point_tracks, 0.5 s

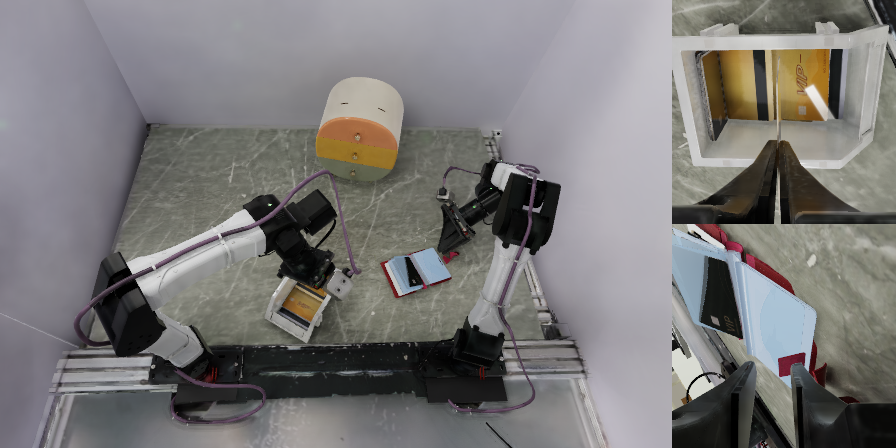R 284 62 1028, -76 55 35, 54 23 81, 23. L -60 121 827, 34 62 71, -51 76 -41, 1. Camera 938, 4 -51 -86
0: (482.0, 222.6, 0.986)
1: (439.4, 245.5, 1.010)
2: (444.5, 248.5, 1.045)
10: (283.7, 248.5, 0.742)
11: (305.7, 284.1, 0.823)
12: (310.8, 276.3, 0.831)

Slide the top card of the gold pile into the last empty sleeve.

0: (481.9, 222.6, 0.986)
1: (439.3, 245.6, 1.010)
2: (444.5, 248.6, 1.046)
10: (313.3, 240.8, 0.759)
11: (340.4, 269.7, 0.843)
12: (346.0, 262.5, 0.845)
